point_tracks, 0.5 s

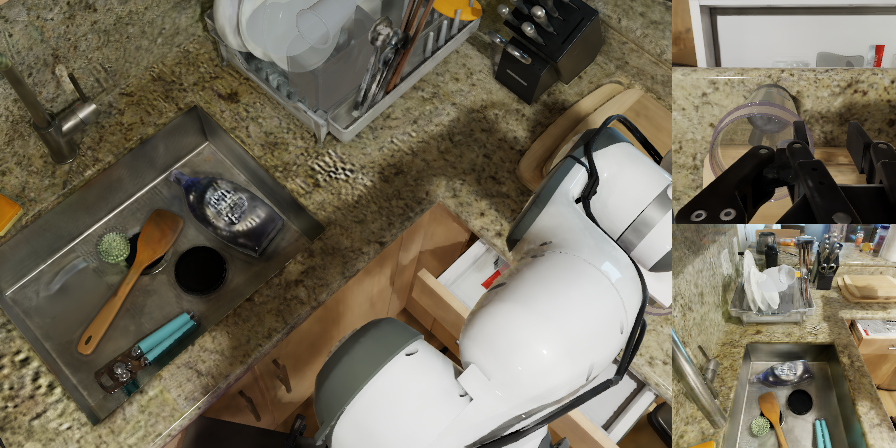R 421 59 1044, 2 43 90, -68 -66 33, 36. Camera 1319, 0 -44 -90
0: (652.5, 229.3, 0.936)
1: (636.9, 276.6, 1.035)
2: (606.2, 251.1, 1.054)

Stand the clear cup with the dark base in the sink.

0: (669.0, 218.9, 0.943)
1: (649.9, 267.8, 1.042)
2: (619.1, 242.3, 1.060)
